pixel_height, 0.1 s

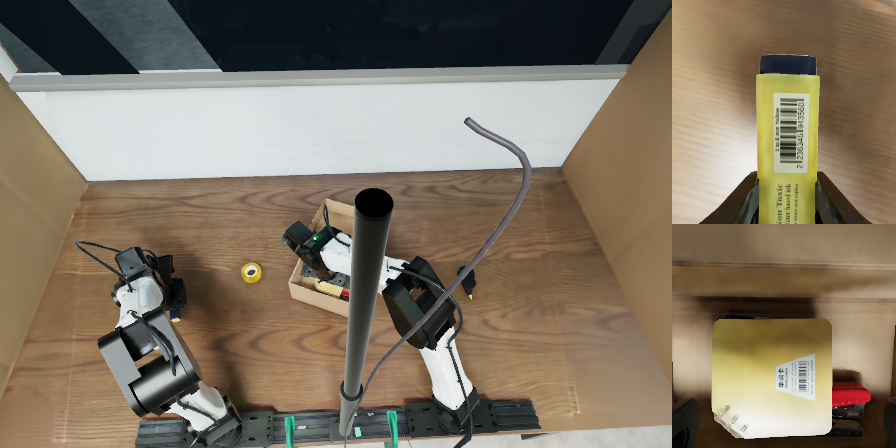R 3 924 468, 15 95 28, 94 -5 -33, 91. L -399 929 400, -8 94 34, 97 -1 25, 25. Camera 1008, 1 83 56, 100 -1 0

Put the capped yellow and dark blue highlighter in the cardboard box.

R336269124502482509491 L174298079500500500483
